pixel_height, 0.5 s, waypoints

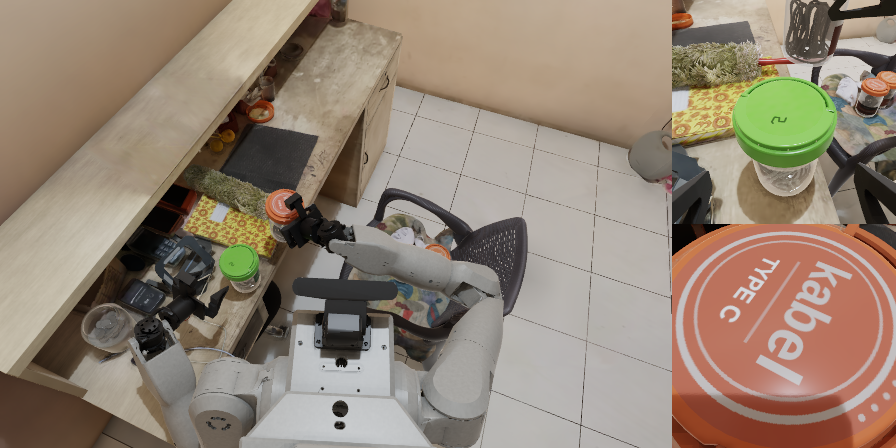R -116 1005 628, -58 58 57, 71 1 70, 80. L -325 1027 449, 48 36 80, 85 0 -52, 89. Camera 1206, 1 85 53, 100 -1 0

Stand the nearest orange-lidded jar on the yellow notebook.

R236211187494496493493 L212283176499500500501
